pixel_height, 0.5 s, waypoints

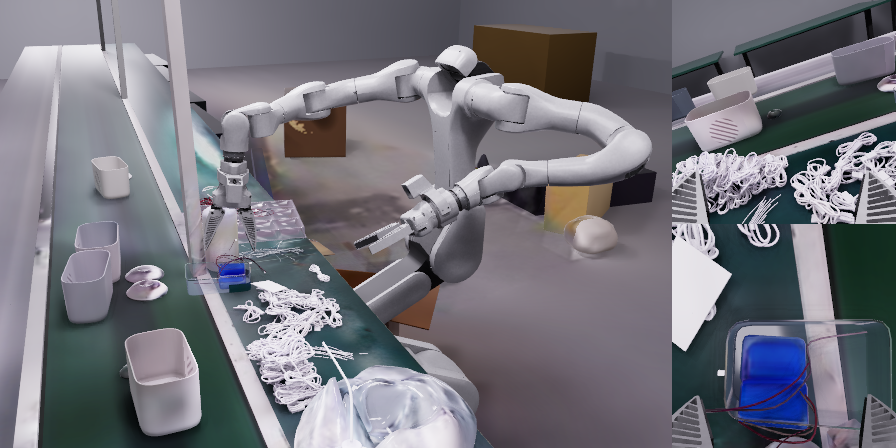R -288 715 1773, -8 99 -8, -98 -10 -20, 119. L 70 619 1537, -87 36 -33, -23 30 93, 119. Camera 819, 0 34 94, 100 0 0

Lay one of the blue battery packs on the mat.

R224251095508504505499
